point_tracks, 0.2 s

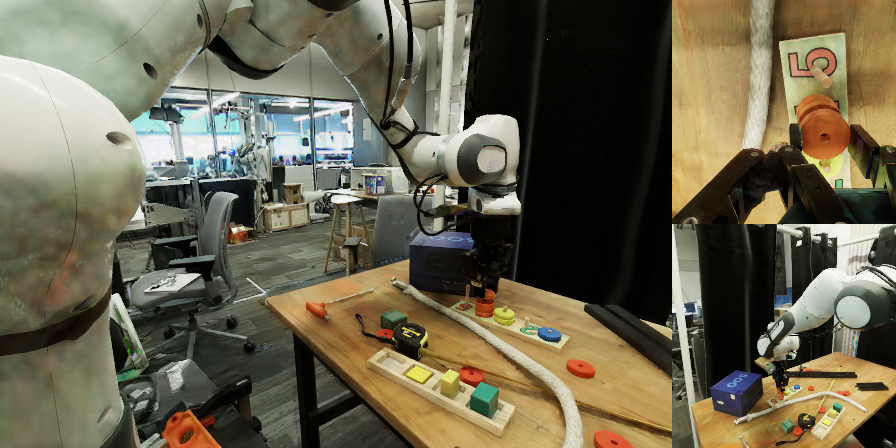R 312 137 691, 2 98 20, 85 -13 51, 35. Camera 355, -3 -98 -21
0: (489.6, 233.8, 0.667)
1: (477.3, 292.9, 0.677)
2: (493.7, 286.9, 0.705)

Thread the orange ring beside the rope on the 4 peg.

0: (490.1, 233.0, 0.666)
1: (483.2, 290.1, 0.686)
2: (489.1, 287.9, 0.696)
